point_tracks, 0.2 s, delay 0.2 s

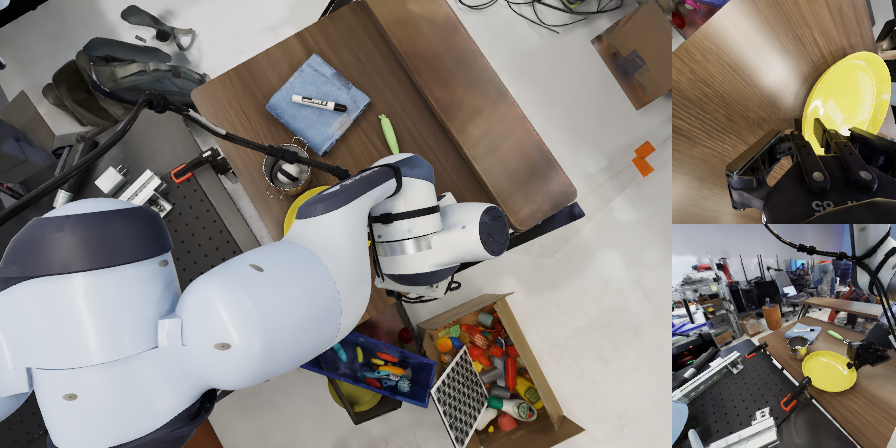R 71 26 887, -42 5 91, -89 -20 -40, 22. Camera 906, 0 -14 -99
0: (402.9, 234.9, 0.778)
1: (379.0, 238.4, 0.895)
2: (361.5, 234.5, 0.878)

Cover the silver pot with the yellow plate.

0: (402.5, 234.7, 0.781)
1: (374.7, 237.7, 0.894)
2: (366.3, 235.9, 0.886)
